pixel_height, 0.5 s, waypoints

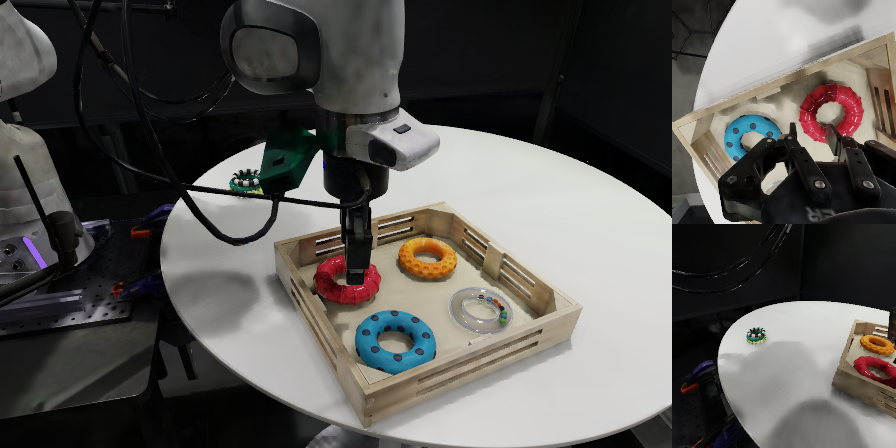R 27 365 467, 1 100 0, -4 0 100, 41. Camera 434, 1 54 84, 100 -1 0

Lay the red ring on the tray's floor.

R351234118501500502520
